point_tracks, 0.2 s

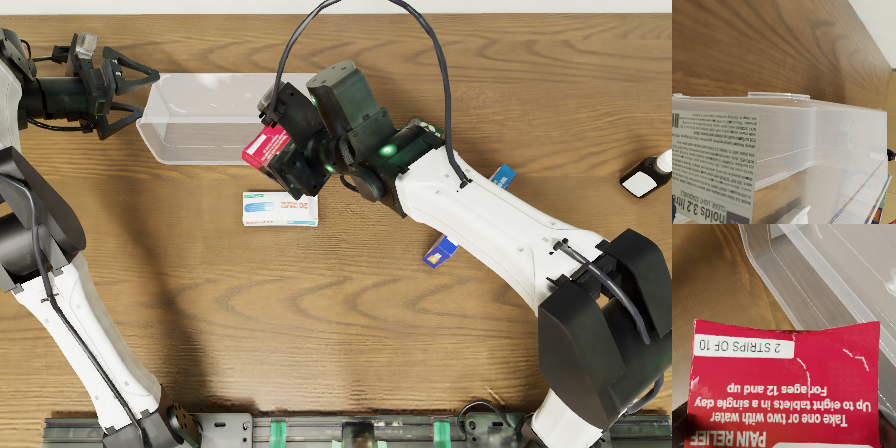R -77 -101 694, -66 -10 74, 52 -77 36, 67. L -301 -201 772, 76 -19 62, 52 -39 -76, 94. Camera 787, 0 -33 -95
0: (338.1, 151.1, 0.605)
1: (263.7, 174.8, 0.678)
2: (298.3, 130.3, 0.710)
10: (58.8, 98.3, 0.697)
11: (152.5, 73.0, 0.729)
12: (136.0, 115.7, 0.815)

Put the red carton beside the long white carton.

0: (300.8, 144.8, 0.596)
1: (231.7, 175.3, 0.669)
2: (258.6, 127.6, 0.696)
10: (58.8, 98.2, 0.697)
11: (152.5, 72.8, 0.728)
12: (136.1, 115.7, 0.815)
